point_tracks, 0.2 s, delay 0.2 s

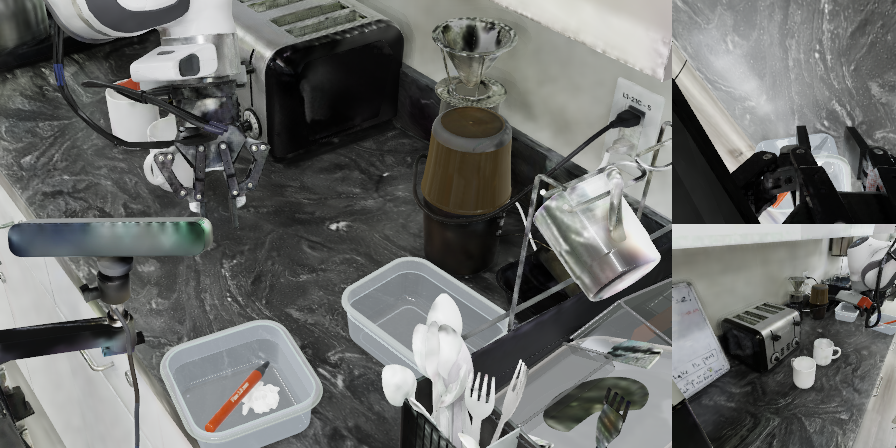R -140 -5 1076, 8 97 22, 97 -12 19, 31. Camera 761, 0 -80 -59
0: (208.3, 119.6, 1.050)
1: (197.8, 222.2, 1.071)
2: (240.4, 217.0, 1.081)

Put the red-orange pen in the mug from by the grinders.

0: (230.2, 160.7, 1.012)
1: (211.6, 263.8, 1.038)
2: (255.8, 263.1, 1.040)
